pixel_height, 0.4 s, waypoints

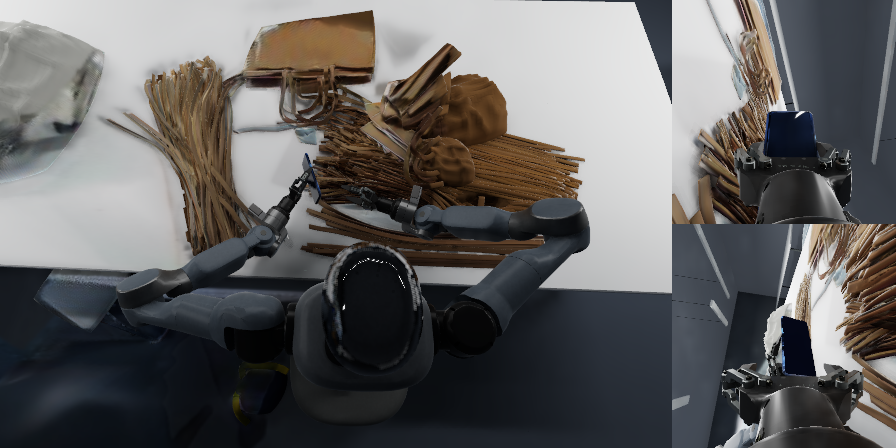R 8 1025 466, -92 11 39, 15 99 7, 103. L -111 1060 549, 49 13 86, 24 -97 1, 82. Camera 1215, -2 95 33, 100 2 0

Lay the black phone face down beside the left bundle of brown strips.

R336192184495498509500 L312176169501495485459
